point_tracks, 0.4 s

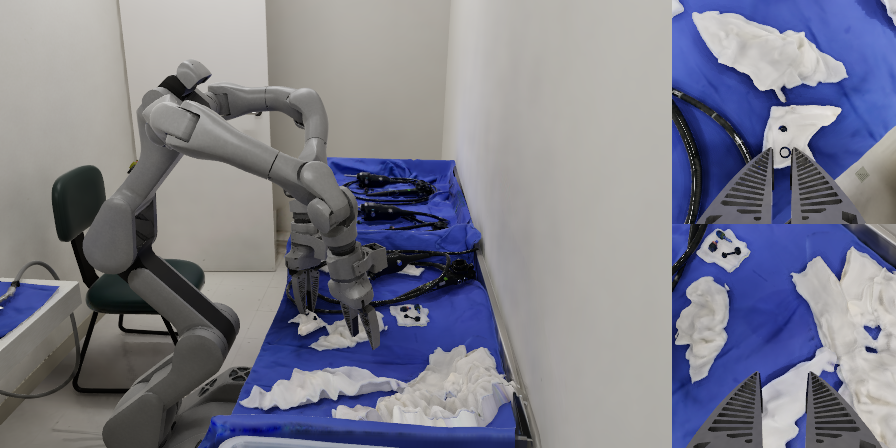R 64 253 1402, 20 85 49, 62 27 -73, 60. L -80 229 1708, 2 99 16, -67 14 -73, 23. Camera 835, 0 -94 -34
0: (354.4, 294.1, 1.343)
1: (353.1, 329.4, 1.431)
2: (376.4, 343.8, 1.373)
10: (305.3, 264.9, 1.688)
11: (301.0, 309.5, 1.692)
12: (312.1, 305.8, 1.724)

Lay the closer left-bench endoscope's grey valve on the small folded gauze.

0: (354.4, 294.1, 1.343)
1: (352.8, 329.2, 1.432)
2: (376.6, 343.9, 1.372)
10: (307.6, 263.1, 1.688)
11: (303.4, 307.6, 1.692)
12: (314.2, 304.1, 1.723)
